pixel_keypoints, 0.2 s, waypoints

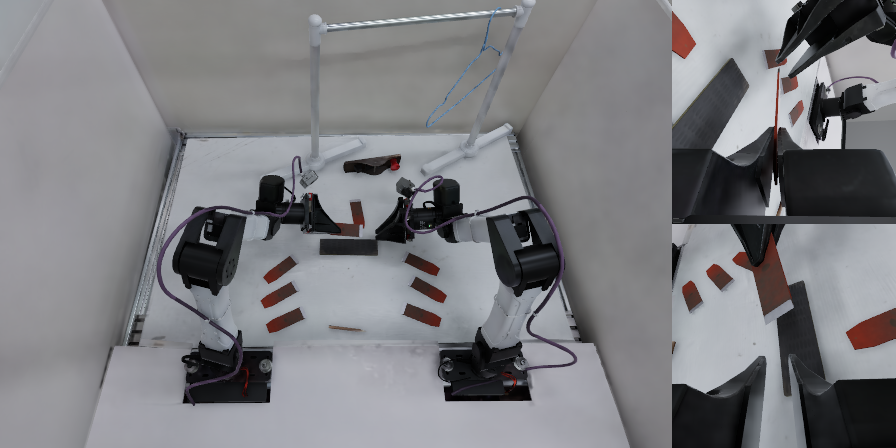R 117 22 1014, -98 7 16, 9 -61 78, 20. L 0 10 1004, 97 2 25, 25 -15 -96, 2. Camera 978, 0 -50 -87

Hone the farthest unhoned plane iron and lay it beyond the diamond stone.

R584511513540531530540513523 L456506512499512532497515523
